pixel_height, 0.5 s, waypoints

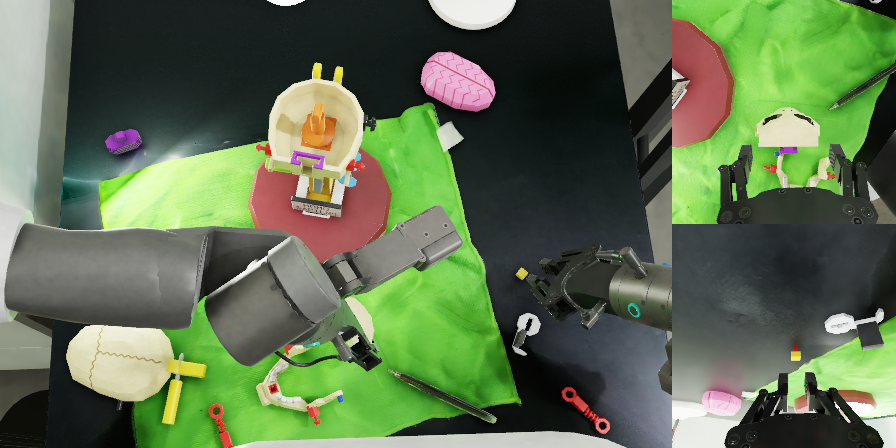R 231 841 210, -37 86 34, -66 1 -75, 16. L 14 782 150, 22 97 14, 51 1 -86, 72. Camera 891, 0 95 31, 100 0 0

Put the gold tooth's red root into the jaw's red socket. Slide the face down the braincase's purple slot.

R525272022500500500499 L354320077499500500501
